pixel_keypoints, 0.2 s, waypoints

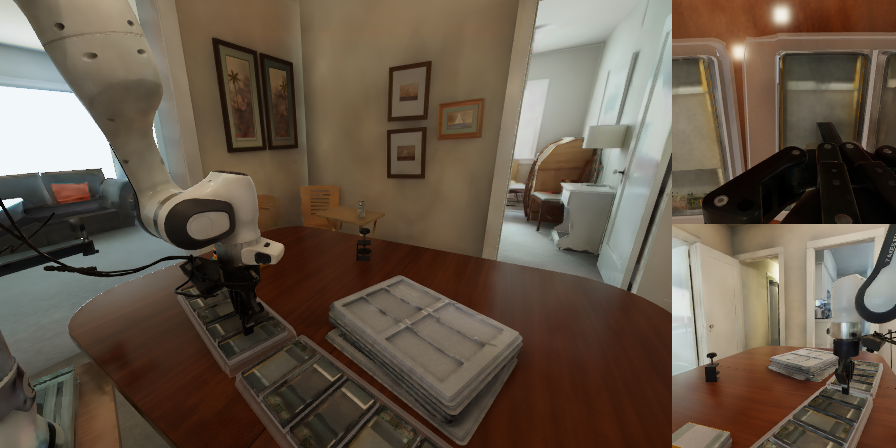R -197 235 605, 0 96 27, -67 -20 71, 0. Camera 438, -2 -96 -29

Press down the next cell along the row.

R412591513420666512415657519
